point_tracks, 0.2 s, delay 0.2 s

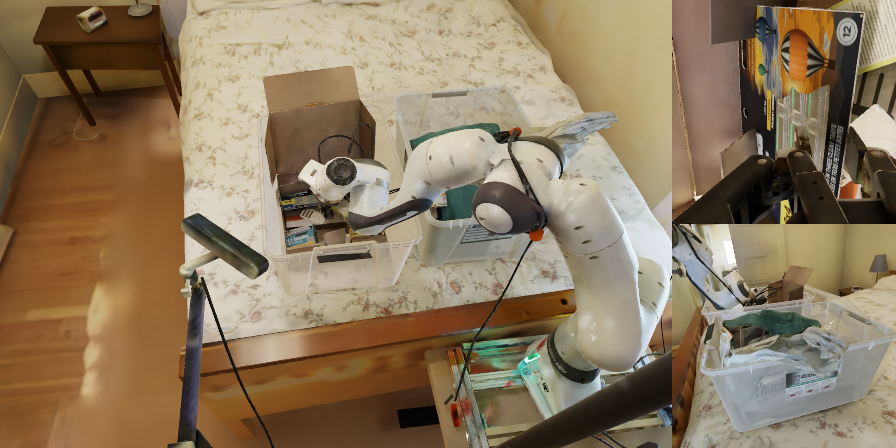R -47 -71 1367, -18 14 97, 20 97 -11, 27. Camera 1103, 0 -57 -82
0: (327.0, 192.5, 1.251)
1: (319.3, 193.4, 1.370)
2: (322.2, 208.3, 1.365)

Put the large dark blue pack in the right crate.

0: (327.2, 187.8, 1.231)
1: (320.5, 194.1, 1.348)
2: (321.8, 200.7, 1.346)
